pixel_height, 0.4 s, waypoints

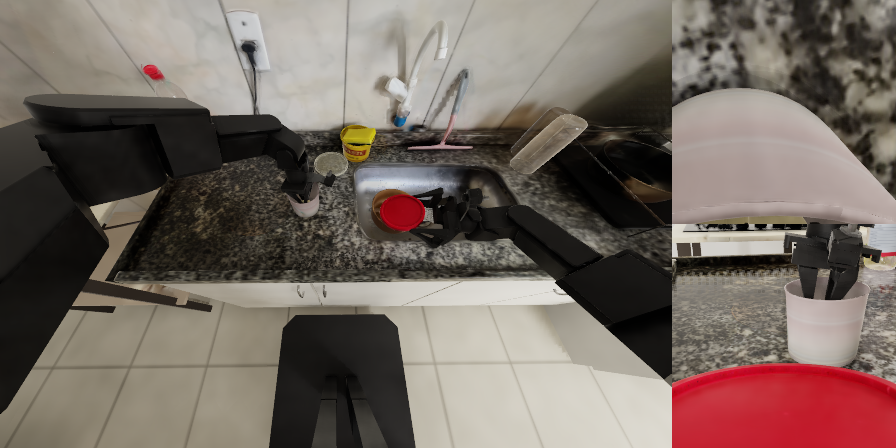R 200 401 260, -98 0 18, 18 0 98, 97. L -99 472 354, 7 98 -17, -19 -15 -97, 16. Base. Camera 520, 0 87 50, 100 0 0

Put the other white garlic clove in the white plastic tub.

R390201125500491501495 L304197062499499500508 B500500500
